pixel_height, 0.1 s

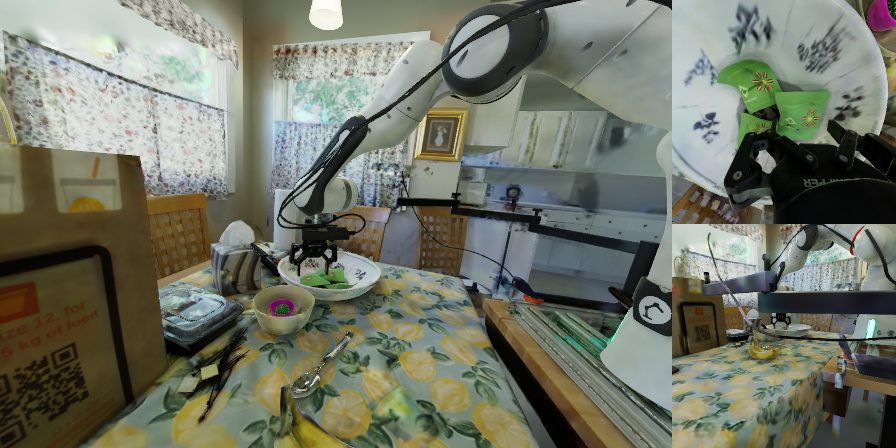R -51 325 707, 0 100 0, -95 0 -30, 88. Camera 370, 2 21 98, 100 -8 0

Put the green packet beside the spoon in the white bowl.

R314257107500500499500
